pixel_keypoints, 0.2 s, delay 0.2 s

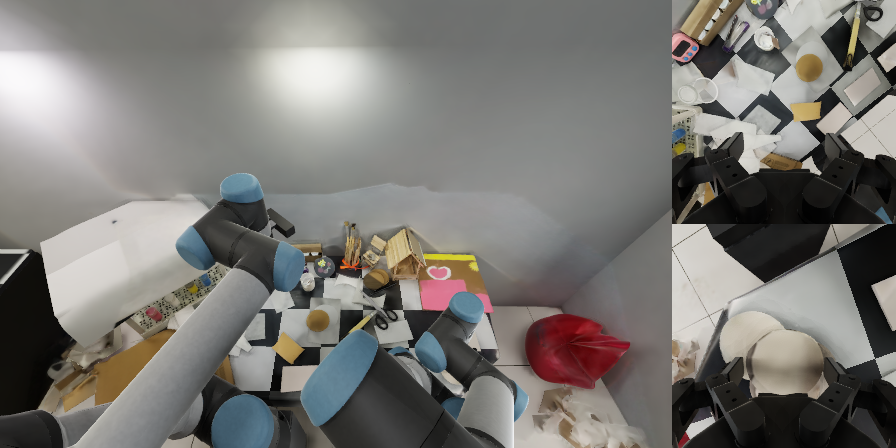R 328 404 890, 7 73 68, -90 -25 36, 85. L -181 131 782, 2 70 71, 72 49 -50, 85. Camera 962, -1 -68 -74

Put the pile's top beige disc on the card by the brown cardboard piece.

R616672499622708504594691494 L423530500
